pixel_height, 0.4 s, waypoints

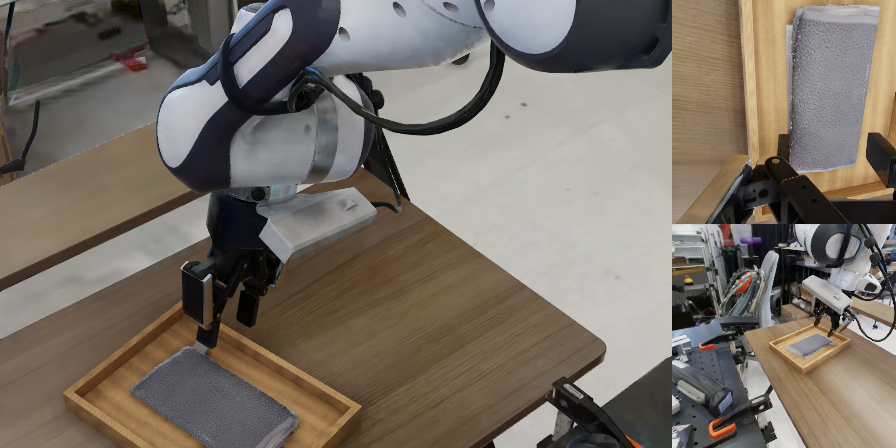R -113 818 809, -18 96 -20, -57 -27 -77, 60. Camera 910, 0 64 77, 100 0 0

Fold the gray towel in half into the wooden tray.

R230257198518501484530
